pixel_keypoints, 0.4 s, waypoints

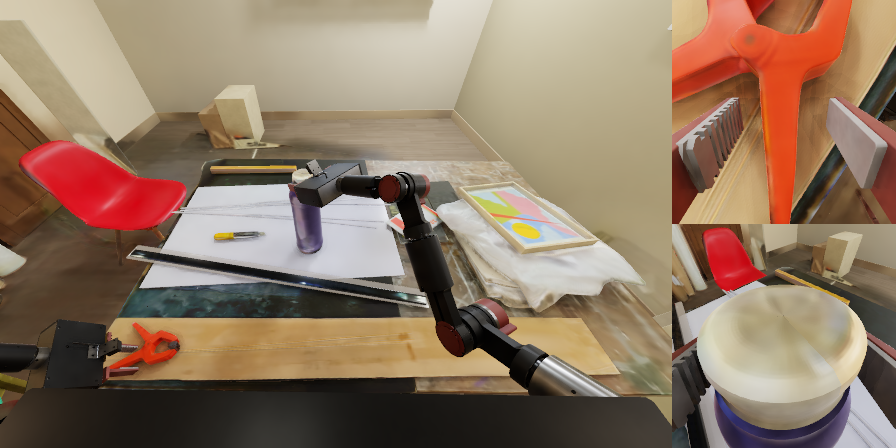R -90 -117 625, -65 -18 74, 70 -52 49, 70. L -500 329 554, 32 50 81, 53 61 -59, 50. Base. Head 0 47. Camera 659, 0 -68 -73

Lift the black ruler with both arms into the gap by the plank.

R516441402468449410497424422 L192698388268720409270680408 B500500500 E500499
